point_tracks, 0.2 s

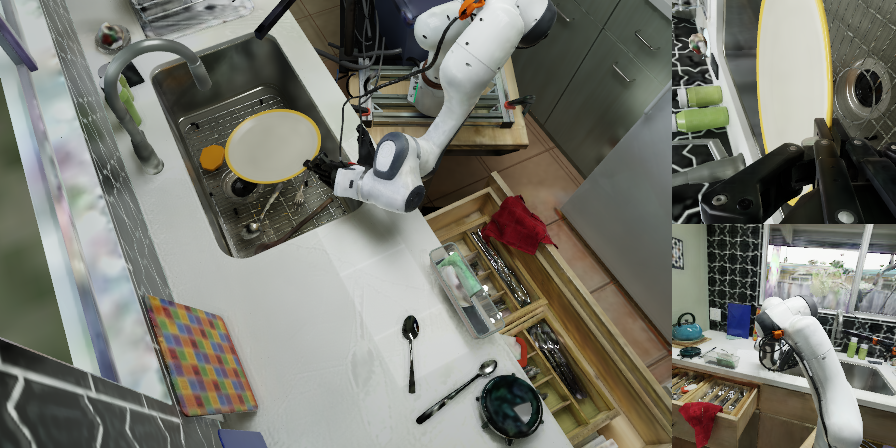R -73 -158 1311, -73 -30 62, 34 62 71, 6. Camera 1382, 0 -45 -89
0: (341.8, 175.7, 1.238)
1: (307.0, 161.5, 1.302)
2: (310.7, 168.4, 1.321)

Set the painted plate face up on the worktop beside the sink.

0: (355.8, 175.4, 1.213)
1: (316.6, 165.9, 1.274)
2: (319.6, 171.0, 1.288)
